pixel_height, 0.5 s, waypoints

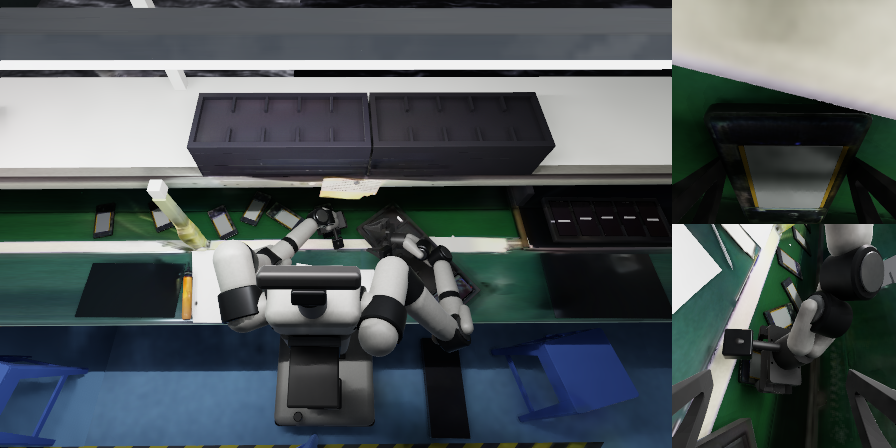R 124 1124 525, -90 36 24, -16 -79 59, 89. L -15 1316 671, -9 96 28, -95 0 -31, 77. Camera 1317, 1 89 46, 100 -1 0

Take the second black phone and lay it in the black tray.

R367238193501501506500 L330224019500502501487
